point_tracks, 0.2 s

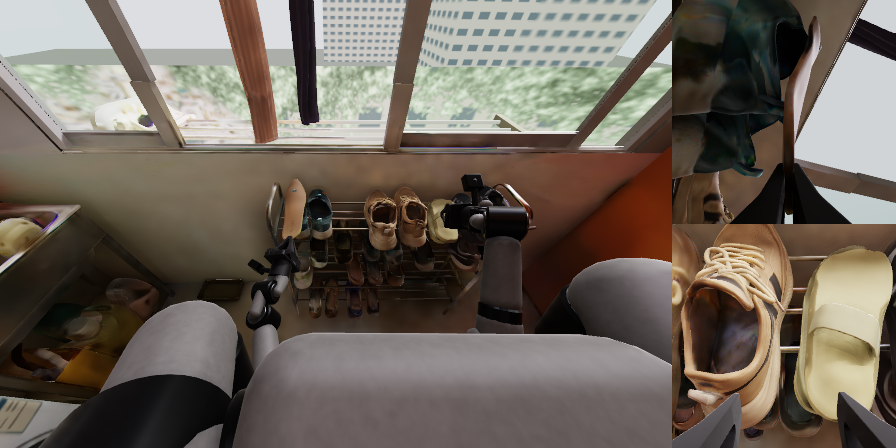R 347 -29 648, 0 -11 99, 100 0 0, 49. L -146 49 680, 10 -75 65, -33 -64 -69, 4. Base. Camera 621, 1 -69 -72
0: (477.4, 217.9, 0.529)
1: (439.9, 214.4, 0.648)
2: (462.6, 214.5, 0.649)
10: (279.5, 273.9, 0.601)
11: (287.9, 237.4, 0.671)
12: (291.5, 241.8, 0.688)
base: (0.000, 0.000, 0.000)

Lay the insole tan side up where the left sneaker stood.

0: (477.6, 217.8, 0.529)
1: (439.7, 214.4, 0.648)
2: (462.9, 214.5, 0.649)
10: (279.5, 273.2, 0.602)
11: (288.2, 237.1, 0.673)
12: (291.2, 240.8, 0.687)
base: (0.000, 0.000, 0.001)
